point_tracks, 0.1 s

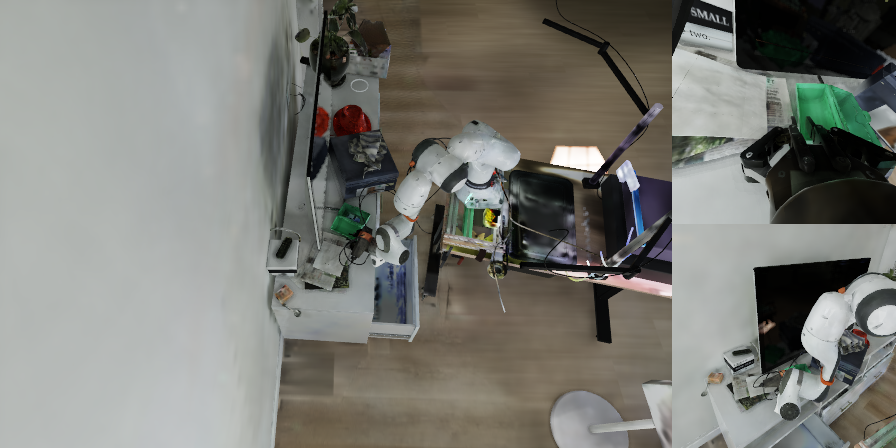R 67 64 2034, -63 -22 75, 43 -90 10, 22. Camera 2320, 0 -50 -87
0: (367.6, 244.0, 1.945)
1: (348.3, 241.6, 2.032)
2: (352.2, 233.5, 2.037)

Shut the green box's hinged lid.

0: (367.6, 244.1, 1.945)
1: (349.3, 239.6, 2.033)
2: (351.2, 235.7, 2.035)
